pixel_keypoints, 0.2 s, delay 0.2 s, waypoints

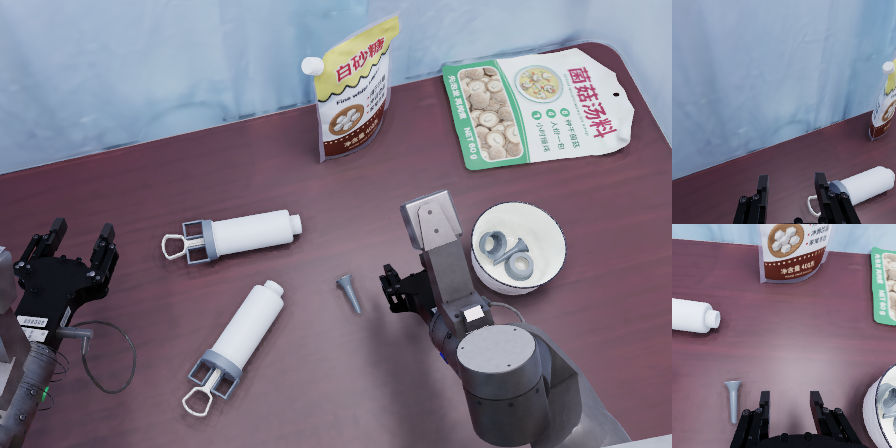R 87 53 826, -23 -32 92, 95 -30 13, 38. L -263 11 718, 13 -76 64, 99 12 -5, 44. Camera 846, 0 -43 -90

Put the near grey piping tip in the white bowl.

R580647507519596504567568507 L202665499280522499217510499
